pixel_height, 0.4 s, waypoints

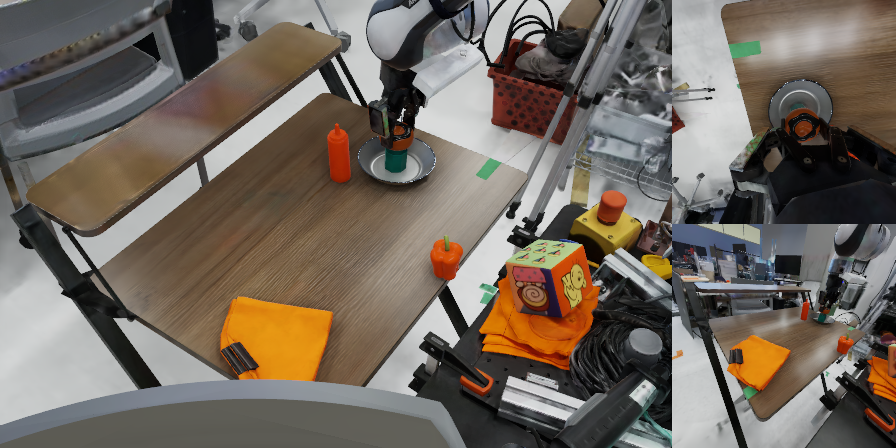R 110 796 1050, 0 100 0, -65 0 -76, 58. Camera 865, 0 69 72, 100 0 0

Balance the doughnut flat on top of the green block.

R398140062500500500460
